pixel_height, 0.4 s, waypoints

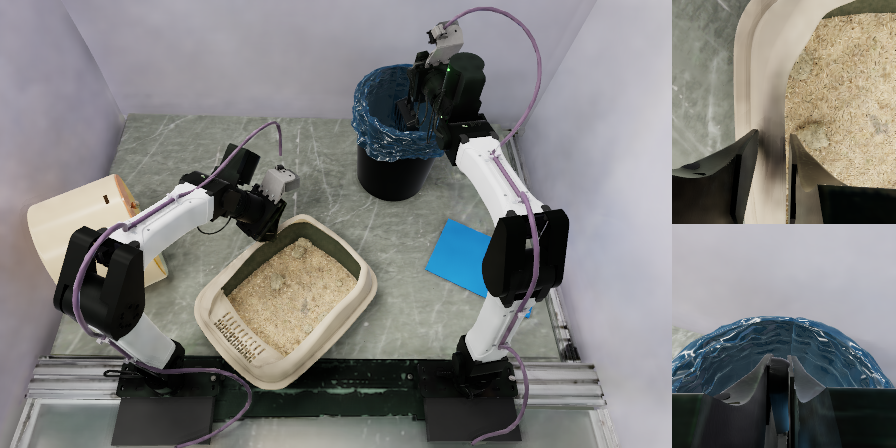R 185 623 745, -29 8 95, 96 -3 29, 11. L -117 852 477, 50 83 24, 66 -18 -73, 21. Camera 965, 3 86 51, 100 -3 0

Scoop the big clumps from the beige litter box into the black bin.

R428068342489497538489 L269236105499500502491
